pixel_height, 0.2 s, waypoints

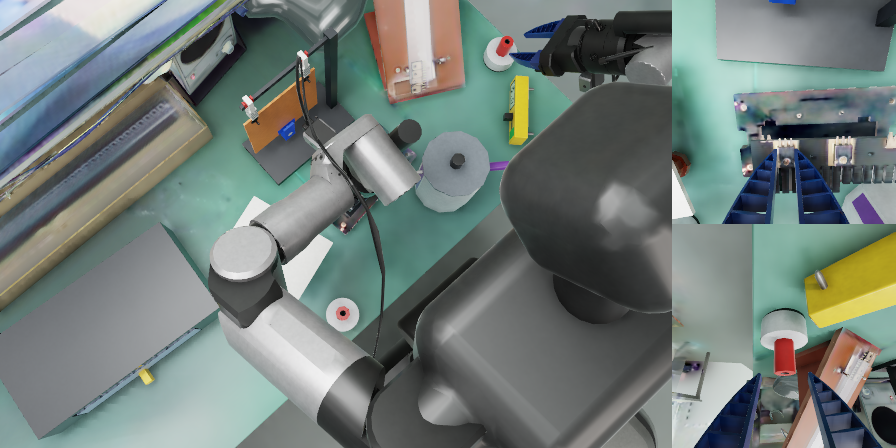R 353 1109 566, -52 76 39, -60 0 -80, 46. L 18 1127 300, -14 98 14, 67 -1 74, 16. Camera 1202, 0 98 19, 100 0 0

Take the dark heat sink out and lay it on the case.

R522044093500500500499 L341198115500477500484
